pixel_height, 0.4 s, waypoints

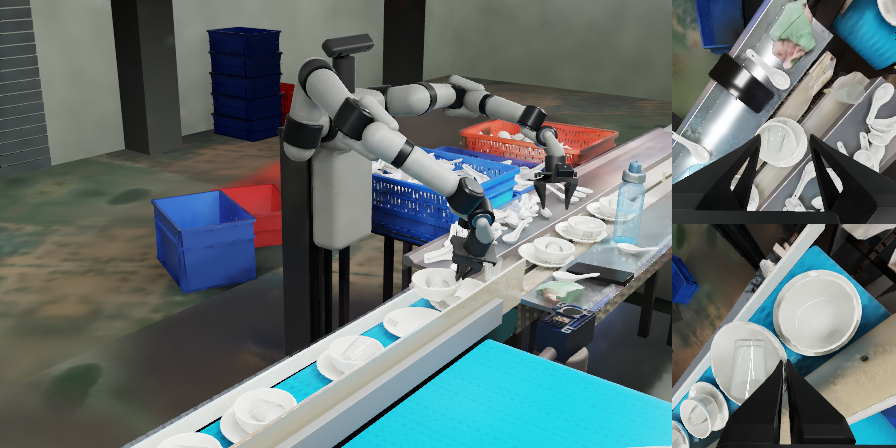R 286 720 1615, -28 90 32, 96 26 10, 4. L 599 667 1972, -1 94 -33, -100 0 3, 59. Base. Camera 835, 0 34 94, 100 0 0

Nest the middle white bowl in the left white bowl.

R466276117500534500496 L555206168500500500499
